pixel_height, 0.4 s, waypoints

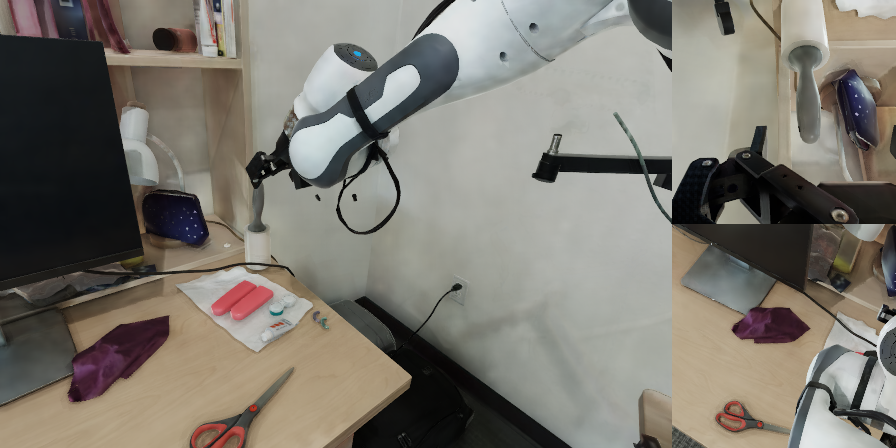R -117 269 731, -42 76 50, -76 0 -65, 88. Camera 527, 3 44 90, 100 -7 0

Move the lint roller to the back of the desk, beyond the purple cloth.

R272181260500500500500
